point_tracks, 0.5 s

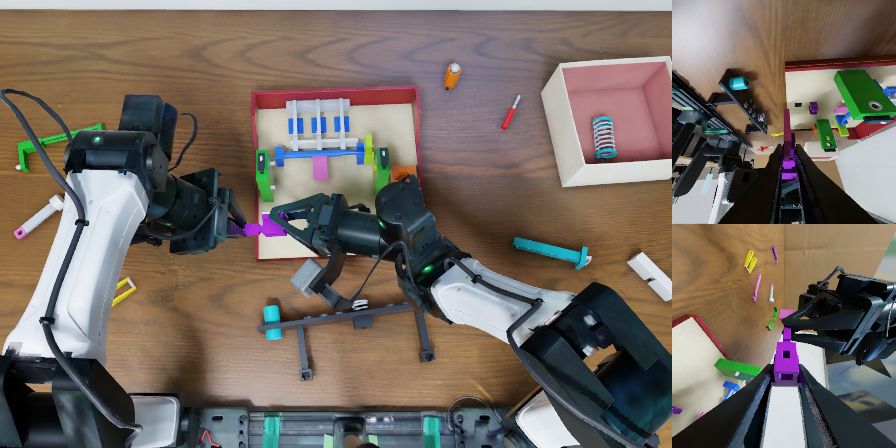R -74 -8 768, -94 -19 27, -21 -31 -93, 26. L -133 7 768, 49 28 82, 0 -95 32, 14. Camera 900, 0 -32 -95
0: (366.2, 235.3, 0.735)
1: (286.8, 223.2, 0.789)
2: (276.9, 212.4, 0.747)
10: (174.4, 201.5, 0.669)
11: (239.2, 217.5, 0.774)
12: (237.8, 240.9, 0.763)

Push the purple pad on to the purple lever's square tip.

0: (365.4, 234.3, 0.734)
1: (284.7, 221.1, 0.783)
2: (277.1, 212.8, 0.750)
10: (174.5, 201.4, 0.668)
11: (241.0, 222.0, 0.769)
12: (240.1, 235.9, 0.762)
